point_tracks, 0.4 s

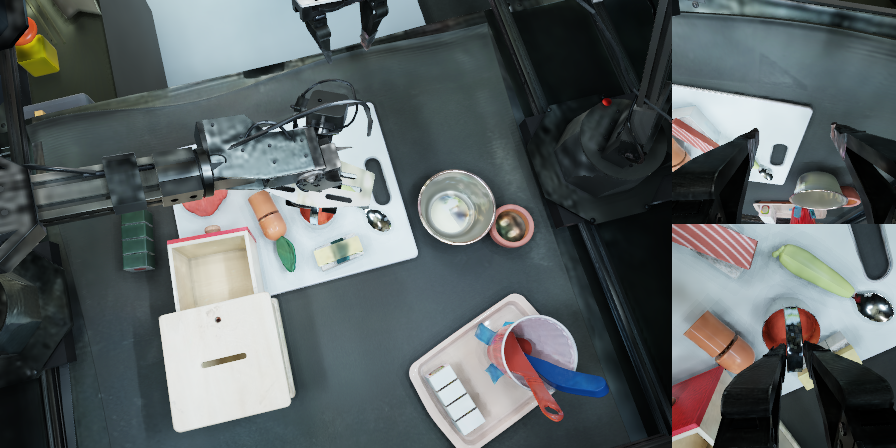R -28 -35 704, 2 13 99, 98 19 -4, 12. L 17 -270 755, 3 50 87, 89 -40 20, 55. Camera 769, 1 -22 -97
0: (311.1, 181.5, 0.585)
1: (306.1, 197.6, 0.704)
2: (327.9, 201.7, 0.703)
10: (346.1, -22.6, 0.651)
11: (368.1, 42.2, 0.763)
12: (325.0, 58.0, 0.747)

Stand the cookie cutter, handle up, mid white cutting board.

0: (307.4, 180.1, 0.595)
1: (303.9, 196.5, 0.715)
2: (320.7, 199.7, 0.714)
10: (346.0, -22.8, 0.651)
11: (368.3, 41.9, 0.763)
12: (324.6, 58.0, 0.747)
